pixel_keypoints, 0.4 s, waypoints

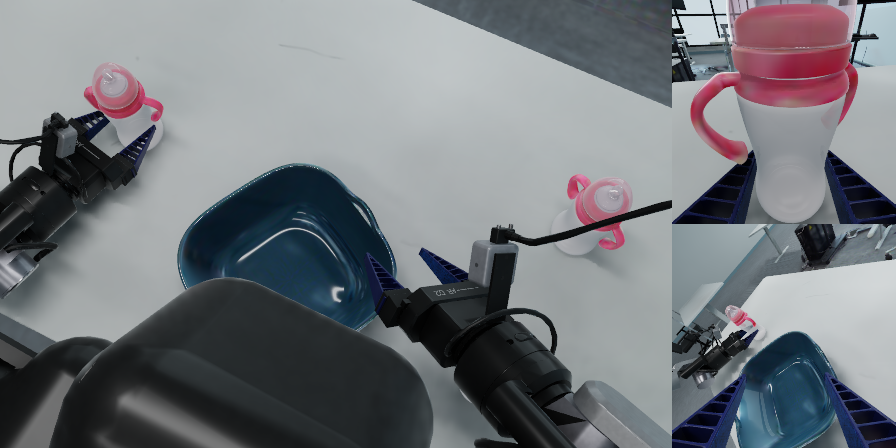R 71 37 826, -48 -62 62, 81 -5 58, 80. L -299 -157 1091, 61 -70 36, 79 58 -20, 60. Camera 1037, 0 -31 -95

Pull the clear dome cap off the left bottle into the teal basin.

R625662500526554498596544501 L242423496311352500291330493
